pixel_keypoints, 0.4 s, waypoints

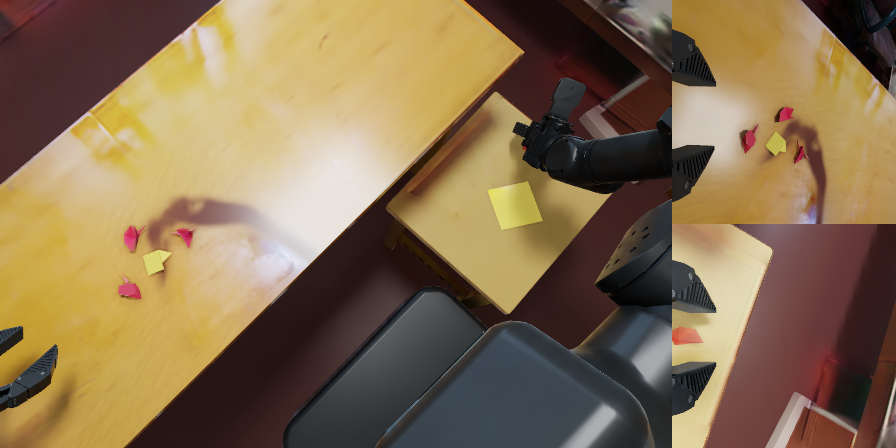R 464 -210 1215, 20 -25 95, 92 38 -10, 47. L -446 179 770, 32 -45 83, 90 43 -10, 56. Camera 904, 0 -23 -97

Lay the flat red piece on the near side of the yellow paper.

R704375503680359503711376503 L135770500224698499179661500
